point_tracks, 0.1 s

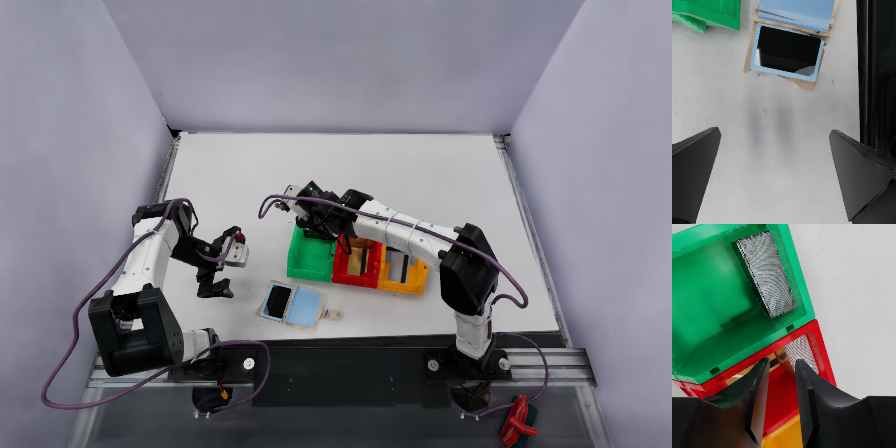R -11 3 948, -20 -3 98, 47 -88 7, 20. L -242 122 882, 67 41 62, -5 85 -52, 90. Camera 957, 1 -52 -86
0: (341.8, 226.9, 0.830)
1: (328.1, 232.0, 0.947)
2: (335.6, 218.1, 0.949)
10: (188.1, 257.2, 0.808)
11: (229.9, 297.3, 0.853)
12: (238.7, 254.6, 0.910)

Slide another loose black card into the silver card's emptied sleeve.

0: (329.1, 224.4, 0.829)
1: (318.9, 226.4, 0.947)
2: (322.5, 212.9, 0.945)
10: (188.1, 257.2, 0.808)
11: (229.9, 297.2, 0.853)
12: (238.6, 254.7, 0.910)
